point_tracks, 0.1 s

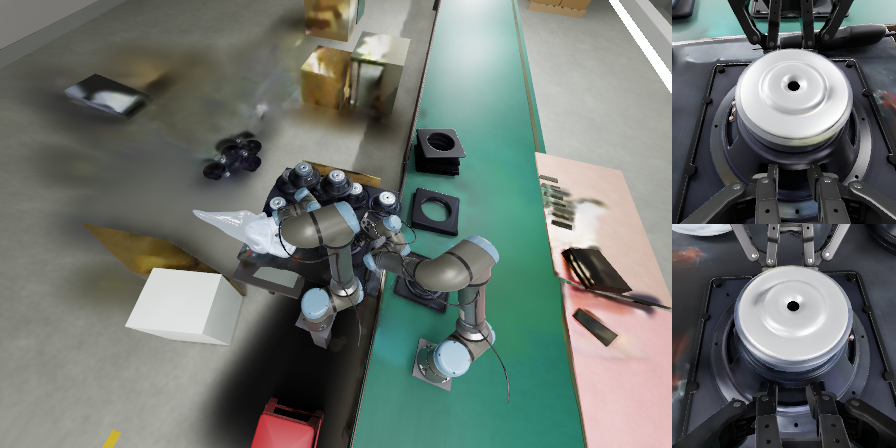R 111 87 1425, -50 28 82, 40 -76 51, 32. L -4 46 1455, 55 64 53, -40 77 -50, 32. Camera 1304, 1 -55 -84
0: (369.4, 234.4, 1.326)
1: (354.5, 243.6, 1.412)
2: (357.9, 236.1, 1.438)
10: (322.9, 218.3, 1.391)
11: (333.4, 235.8, 1.442)
12: (337.2, 228.6, 1.468)

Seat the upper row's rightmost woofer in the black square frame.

0: (369.3, 234.9, 1.330)
1: (354.4, 244.1, 1.416)
2: (357.8, 236.5, 1.442)
10: (323.0, 219.2, 1.397)
11: (333.5, 236.7, 1.447)
12: (337.3, 229.4, 1.473)
